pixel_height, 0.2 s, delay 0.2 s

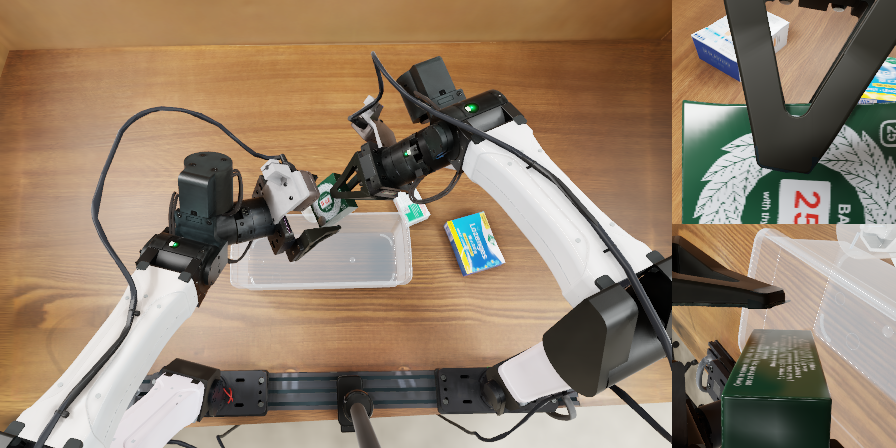R 12 568 233, -76 63 -15, 59 77 23, 24. L -23 582 217, 84 41 35, 40 -2 -92, 89. Camera 788, 0 95 30, 100 0 0

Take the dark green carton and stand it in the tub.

R343192220500500500497 L314201224504500499499
